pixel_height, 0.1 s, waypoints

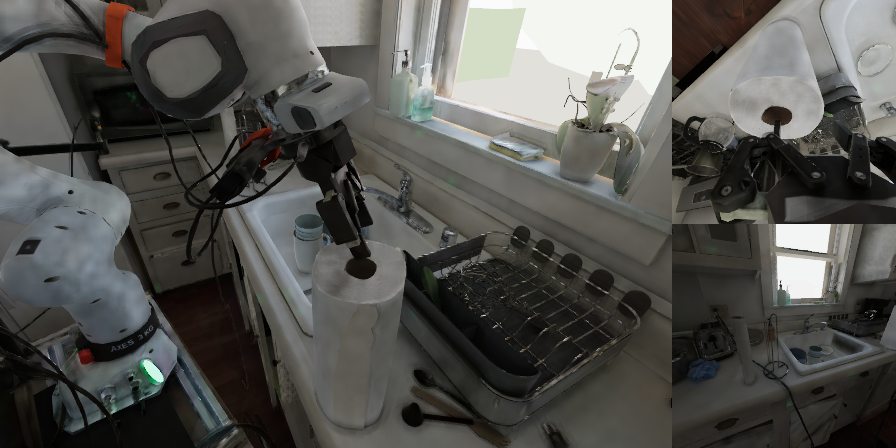R 40 260 369, 41 91 -6, 13 1 99, 69. Camera 559, 0 54 84, 100 -1 0

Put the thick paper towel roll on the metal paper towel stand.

R363252274501500500501
